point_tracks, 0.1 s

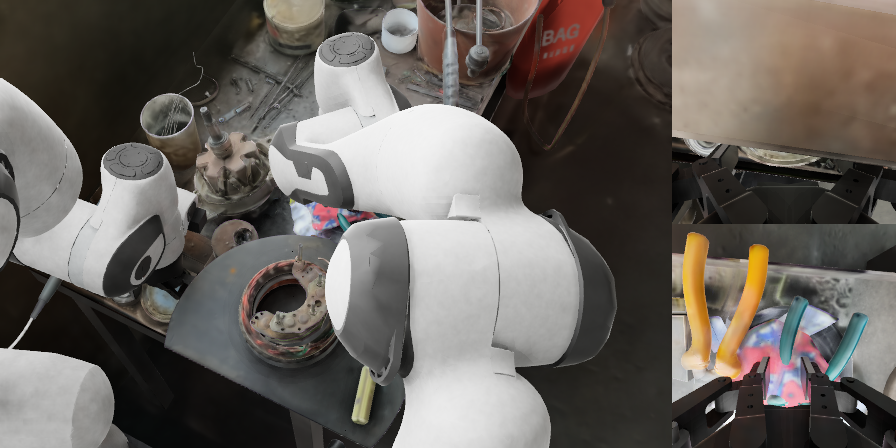R 34 -46 1199, 6 50 86, -39 81 -44, 28. L -260 117 1158, -7 59 81, 95 29 -13, 85. Camera 1102, 0 -48 -88
0: (354.2, 150.1, 1.096)
1: (363.3, 183.0, 1.210)
2: (351.8, 206.8, 1.189)
10: (155.1, 257.7, 1.061)
11: (196.5, 311.7, 1.151)
12: (132.9, 290.8, 1.164)

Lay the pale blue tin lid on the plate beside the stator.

0: (354.2, 149.9, 1.095)
1: (362.8, 183.3, 1.209)
2: (351.4, 207.0, 1.188)
10: (153.8, 261.3, 1.065)
11: (195.8, 315.2, 1.154)
12: (132.6, 294.5, 1.168)
